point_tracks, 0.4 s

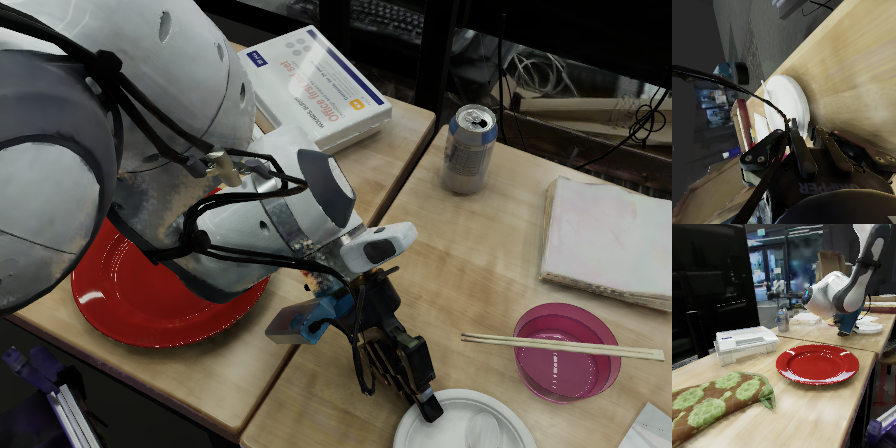R 99 204 730, 50 87 3, -34 16 93, 22. Camera 719, 0 -62 -78
0: (371.6, 314.2, 0.726)
1: (434.1, 409.3, 0.710)
2: (416.6, 405.5, 0.749)

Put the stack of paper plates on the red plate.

0: (369.1, 315.5, 0.724)
1: (426.4, 409.9, 0.720)
2: (418.0, 407.9, 0.738)
